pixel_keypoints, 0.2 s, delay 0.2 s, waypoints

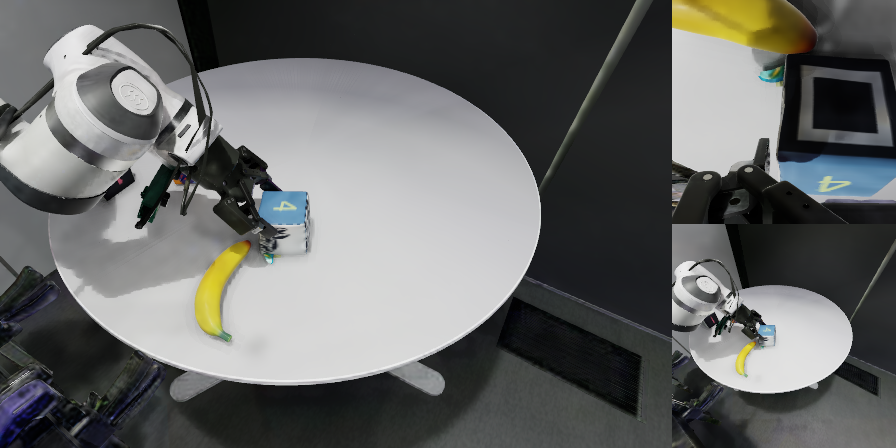R -98 -14 633, 60 56 57, 0 -72 70, 84. Camera 517, 3 -69 -73

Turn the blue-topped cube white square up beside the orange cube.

R394426525443528527450462523
